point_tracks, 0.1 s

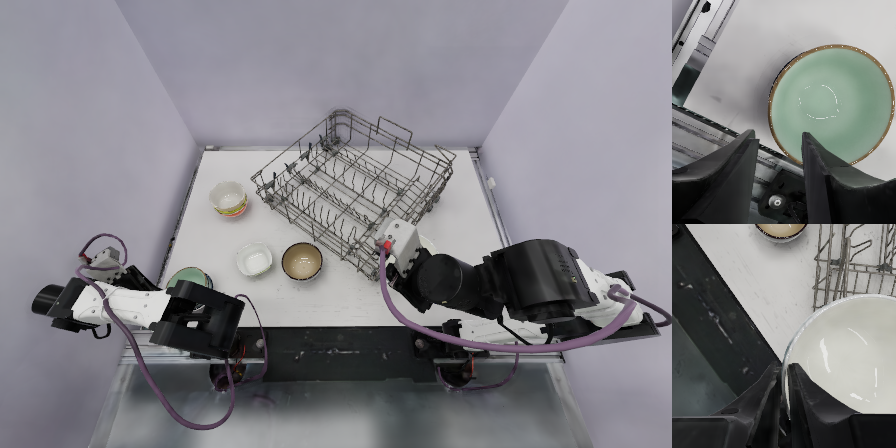R 107 105 520, -57 -4 82, 57 -74 35, 4. L -469 182 724, -14 -9 99, 82 -57 6, 30. Camera 853, 0 -51 -86
0: (452.9, 297.4, 0.421)
1: (390.7, 286.1, 0.515)
2: (397.1, 275.7, 0.524)
10: (125.5, 313.3, 0.605)
11: (162.1, 289.0, 0.725)
12: (145.2, 300.4, 0.722)

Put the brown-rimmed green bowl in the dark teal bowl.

0: (452.8, 297.4, 0.421)
1: (391.2, 285.3, 0.516)
2: (396.5, 276.5, 0.523)
10: (127.8, 317.4, 0.606)
11: (166.5, 291.7, 0.726)
12: (150.5, 302.9, 0.725)
